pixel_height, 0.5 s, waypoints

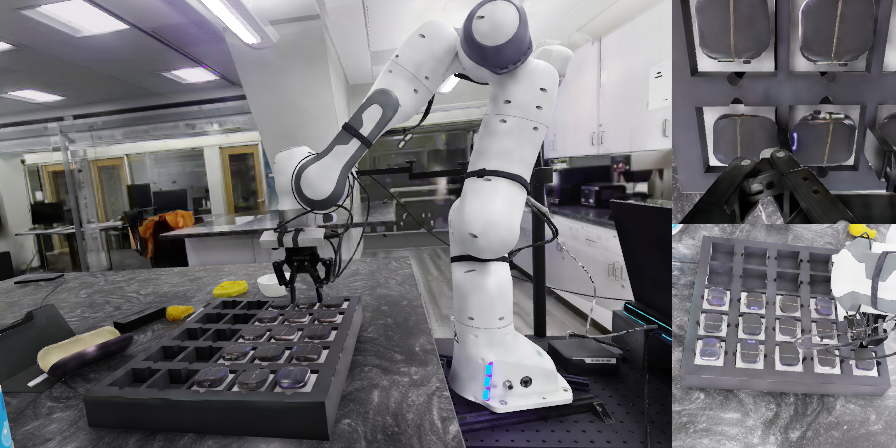R -92 280 835, 0 100 1, -98 0 18, 56. Camera 349, -1 13 99, 100 8 0

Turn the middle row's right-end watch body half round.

R308299068499497500499
